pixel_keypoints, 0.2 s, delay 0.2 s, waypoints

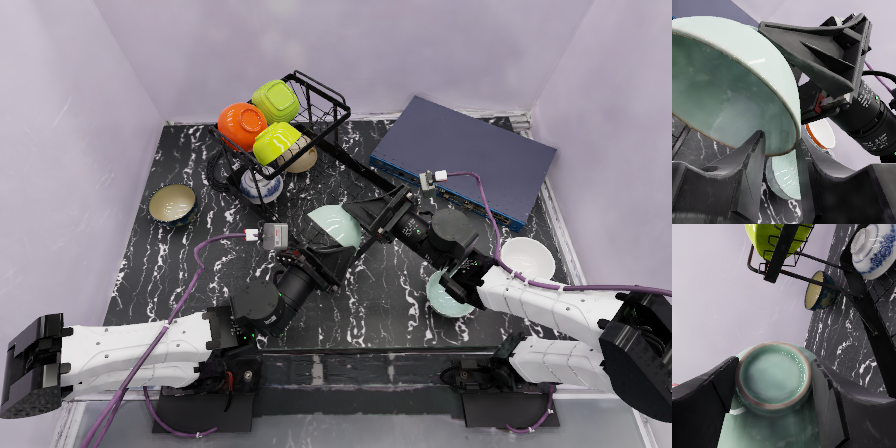R 35 -28 714, -71 -60 38, 27 26 93, 54. L 14 45 676, 54 -75 38, 58 1 -82, 24. Camera 850, -2 -51 -86

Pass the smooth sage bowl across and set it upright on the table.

R566535497515470509521484488 L470610479512525482504524463
